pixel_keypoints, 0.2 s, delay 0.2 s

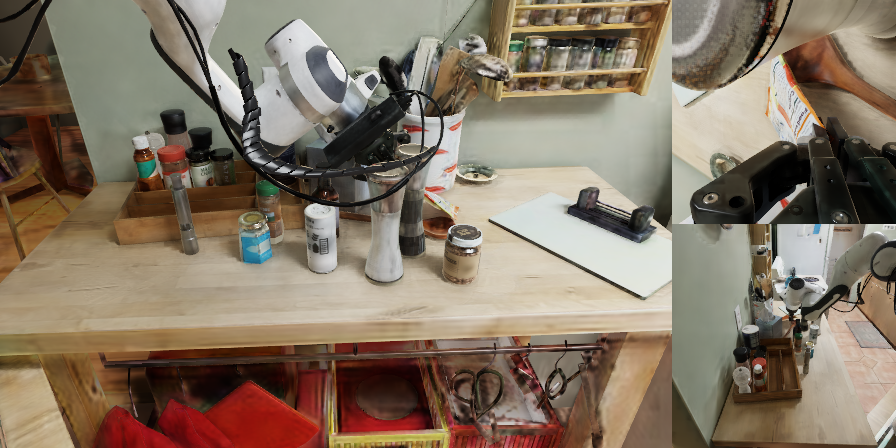R 126 -78 868, 62 64 46, -78 56 28, 7. Camera 460, -3 -87 -50

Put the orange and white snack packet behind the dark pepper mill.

R529369499578425495554451504
